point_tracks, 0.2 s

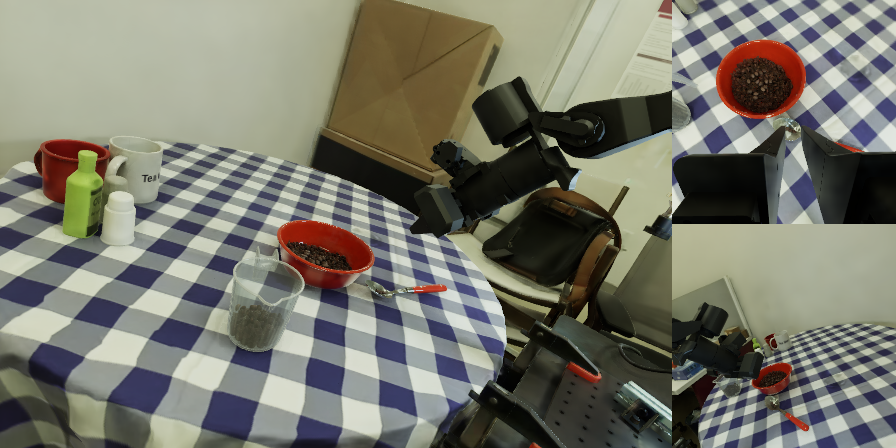R 124 5 592, -65 44 62, 63 -14 76, 14. Camera 338, 29 -88 -38
0: (493.6, 187.3, 0.517)
1: (415.0, 229.2, 0.579)
2: (426.0, 225.8, 0.605)

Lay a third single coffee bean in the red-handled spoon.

0: (501.8, 183.3, 0.508)
1: (419.8, 222.3, 0.573)
2: (431.5, 220.1, 0.598)
